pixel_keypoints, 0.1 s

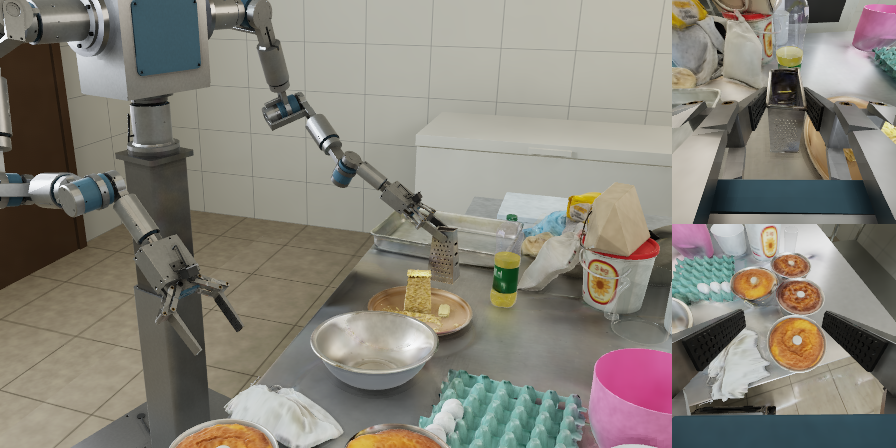R -200 207 1173, 60 78 -19, -59 27 -76, 93. L 315 31 1928, 75 63 -19, -46 31 -83, 44. Base. Camera 862, 0 -94 -34

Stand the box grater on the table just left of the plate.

R349595500409657500363696500 L576479502606523503612514499 B500500500
